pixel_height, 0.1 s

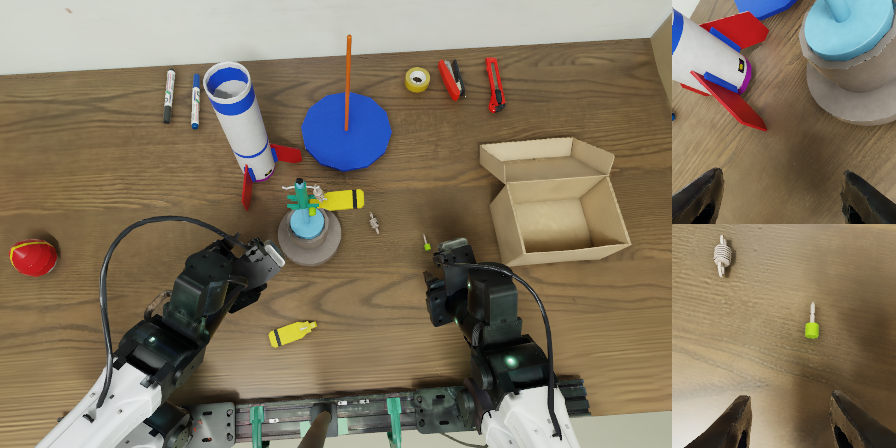R 177 755 180, -22 72 66, 95 0 32, 36. L -156 705 207, 20 62 75, 58 54 -61, 53. Camera 835, 0 94 34, 100 0 0

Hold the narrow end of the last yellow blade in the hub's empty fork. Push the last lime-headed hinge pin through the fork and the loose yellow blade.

R444276058498515500499 L243266105487514504501
